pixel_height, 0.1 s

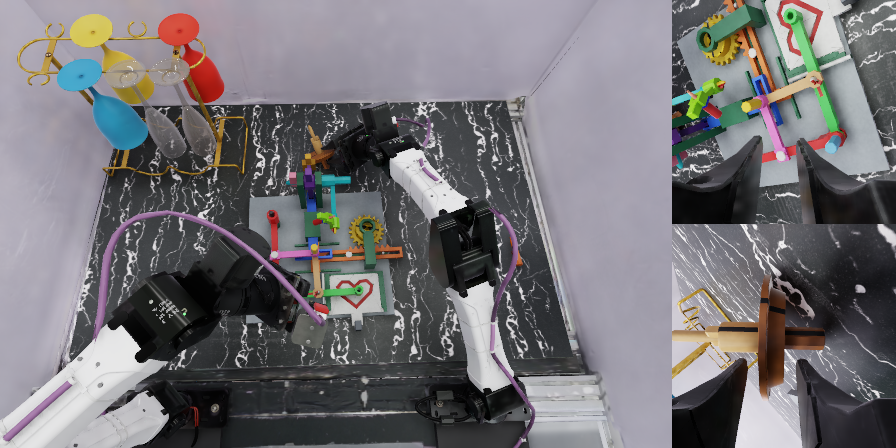R -2 783 502, -51 71 48, 38 69 -62, 36. L -62 616 129, 66 74 14, -29 42 -86, 26. Camera 839, 1 93 37, 100 -1 0

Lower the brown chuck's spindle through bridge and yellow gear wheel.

R332154054499500500501 L295286224500500500501
